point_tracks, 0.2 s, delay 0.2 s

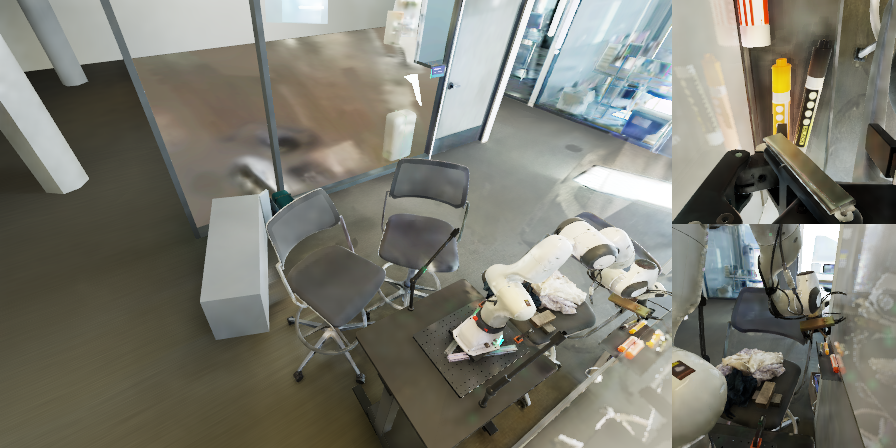R 1378 429 1500, 32 77 55, -45 -39 81, 62. Camera 1484, 0 -75 -66
0: (635.3, 299.1, 1.434)
1: (641.1, 321.2, 1.467)
2: (620.1, 310.3, 1.533)

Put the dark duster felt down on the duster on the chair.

0: (636.0, 297.1, 1.439)
1: (641.7, 319.3, 1.471)
2: (621.1, 308.4, 1.538)
